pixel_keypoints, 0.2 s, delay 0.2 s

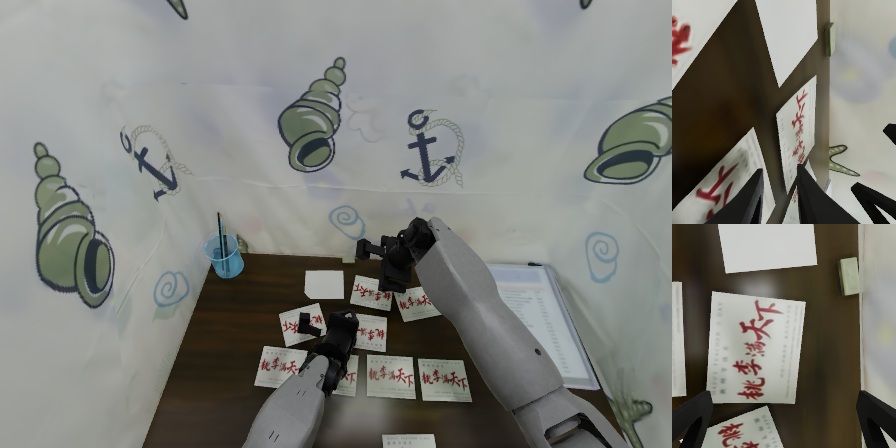R 121 122 850, -30 47 83, 13 -84 52, 90. L 35 230 826, 31 -28 91, 18 -92 -34, 21. Base. Camera 808, 0 -66 -75

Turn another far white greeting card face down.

R569560512544618503549561510 L499681500516625498513649501 B500500500
